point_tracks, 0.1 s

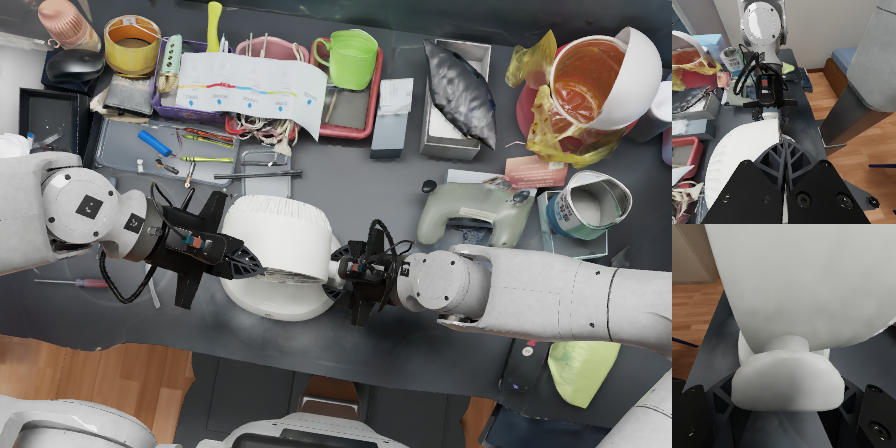R -3 81 965, -67 -1 75, 22 -96 18, 41. L -106 61 794, 70 32 64, -28 95 -17, 0. Camera 1038, 0 -18 -98
0: (388.2, 279.9, 0.876)
1: (330.1, 292.2, 0.960)
2: (338.2, 255.8, 0.970)
10: (179.3, 242.8, 0.717)
11: (254.8, 276.5, 0.792)
12: (259.2, 262.1, 0.796)

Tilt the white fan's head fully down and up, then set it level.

0: (388.3, 279.9, 0.876)
1: (333.0, 279.9, 0.963)
2: (335.6, 267.9, 0.967)
10: (183.9, 234.0, 0.716)
11: (255.4, 271.0, 0.794)
12: (260.6, 257.0, 0.798)
